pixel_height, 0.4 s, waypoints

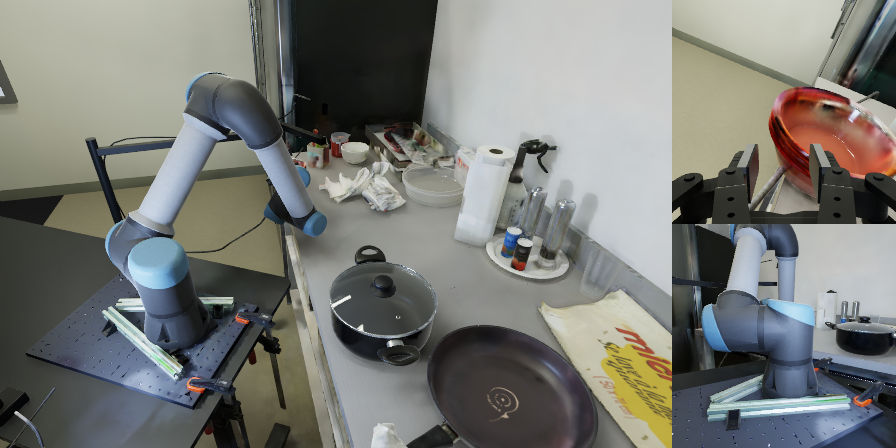R -215 642 1360, -35 35 87, 83 -31 46, 35. Camera 746, 0 54 84, 100 0 0

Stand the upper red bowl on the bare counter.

R271166094501500501499
